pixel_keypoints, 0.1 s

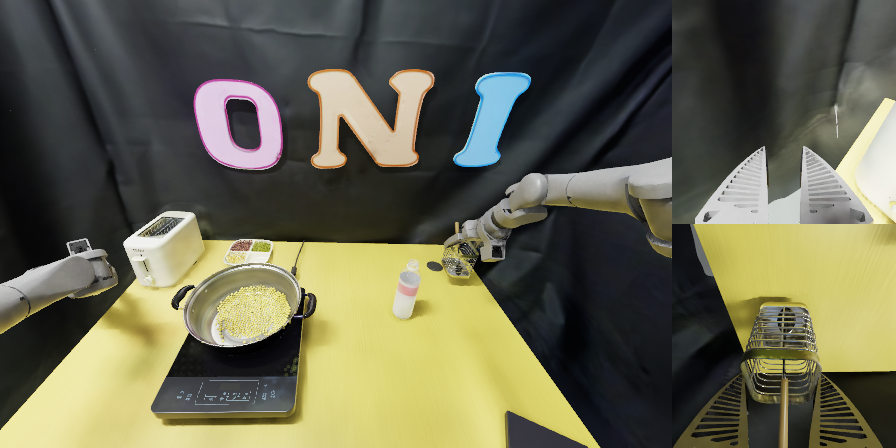R 431 76 936, -2 36 93, -100 -4 0, 90. L -720 171 796, -65 22 73, 68 -26 69, 45. Base. Camera 654, 4 -86 -50

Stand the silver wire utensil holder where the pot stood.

R641516499639534500610532500 L257582500271580500242594500 B500500500
